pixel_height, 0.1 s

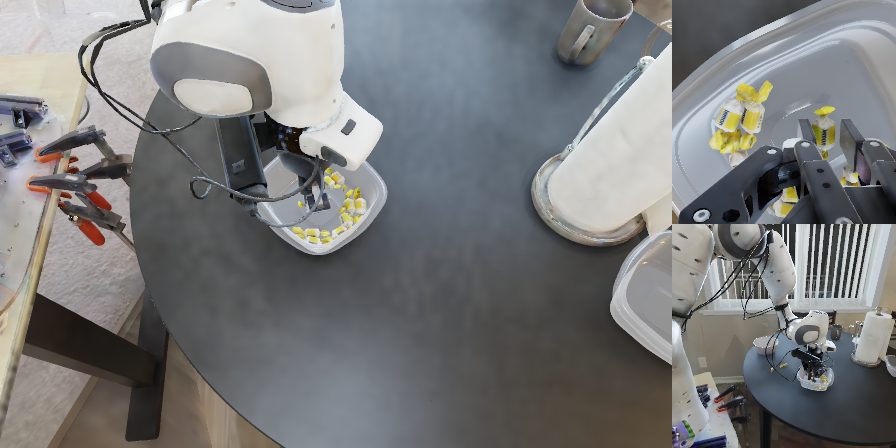R -34 568 336, 0 100 -1, -25 1 97, 25. Camera 587, 1 89 46, 100 -1 0

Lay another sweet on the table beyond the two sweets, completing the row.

R311199020500500500499
